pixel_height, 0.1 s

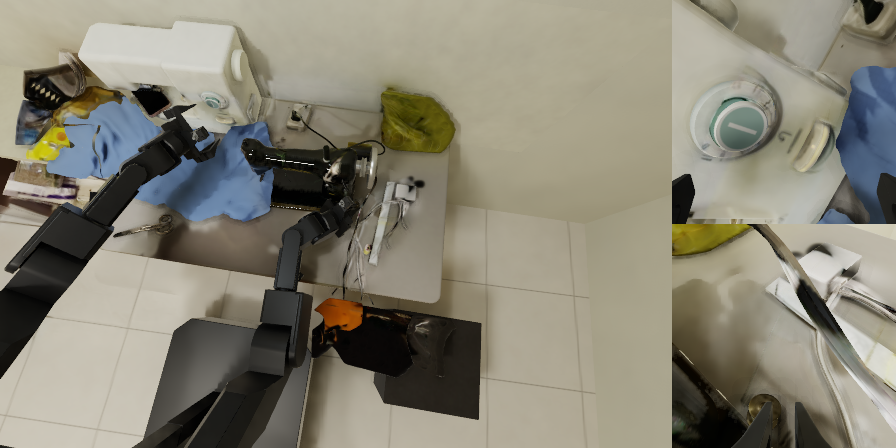R 56 863 290, 72 46 51, 56 4 -83, 12. L -359 721 483, 41 40 82, 40 72 -56, 100. Camera 891, 0 96 27, 100 0 0

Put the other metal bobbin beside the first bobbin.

R350207027506507506521 L204125169500500500501
